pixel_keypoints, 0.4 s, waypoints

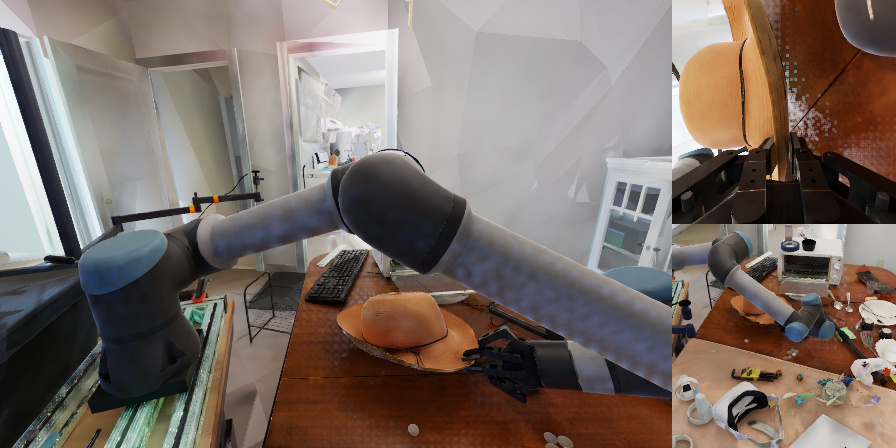R 268 270 533, -80 23 55, 18 97 -14, 10. Camera 492, -5 -96 -27

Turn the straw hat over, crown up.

R708712500633700501636715505
